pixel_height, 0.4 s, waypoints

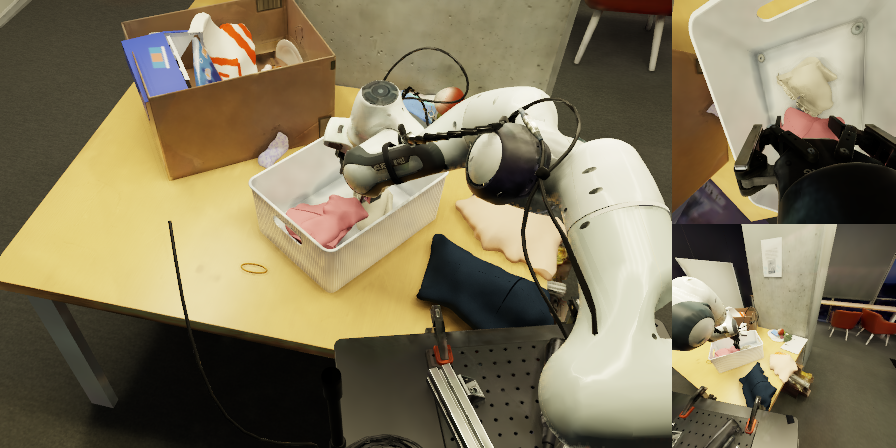R 43 1028 1057, -12 96 26, 52 29 -81, 84. Camera 1153, 0 74 67, 100 0 0

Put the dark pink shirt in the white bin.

R372155276490518498501
